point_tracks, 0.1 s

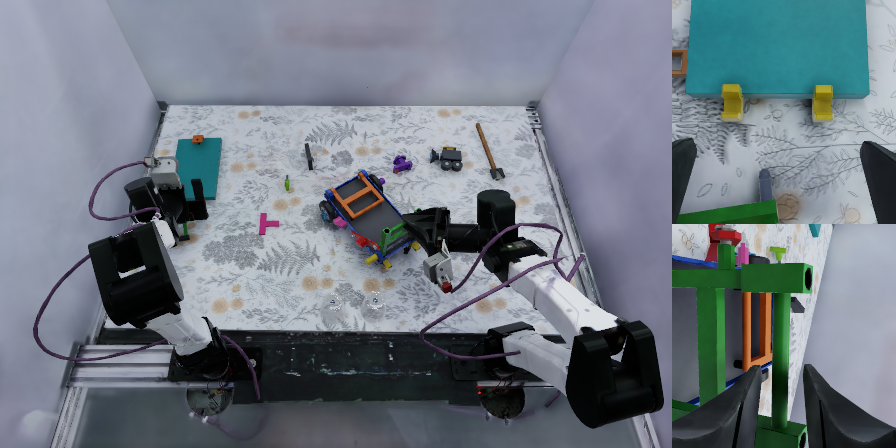R 153 1 889, -93 -3 36, -23 -73 -65, 23. L -384 -56 1054, -4 -49 87, 100 -5 2, 91. Camera 937, -1 -50 -86
0: (466.7, 226.1, 0.846)
1: (409.0, 231.8, 0.903)
2: (406.6, 217.1, 0.875)
10: (169.0, 225.2, 0.949)
11: (206.0, 201.0, 1.054)
12: (161.8, 203.0, 1.053)

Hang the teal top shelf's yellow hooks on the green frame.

0: (471.4, 228.2, 0.838)
1: (412.8, 233.8, 0.895)
2: (410.6, 218.7, 0.866)
10: (170.5, 223.4, 0.965)
11: (206.9, 199.4, 1.070)
12: (163.1, 201.3, 1.068)
